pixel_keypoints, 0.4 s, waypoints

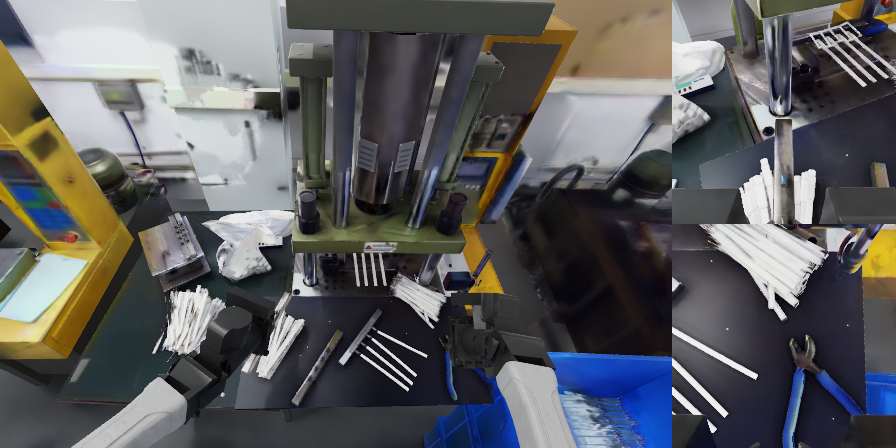R 279 305 719, -4 24 97, 100 2 4, 27. L -158 243 743, 30 -23 92, 93 30 -23, 11. Camera 909, 3 -69 -72

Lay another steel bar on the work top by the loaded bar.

R648714501613698501630698501 L425720516458678513451673511
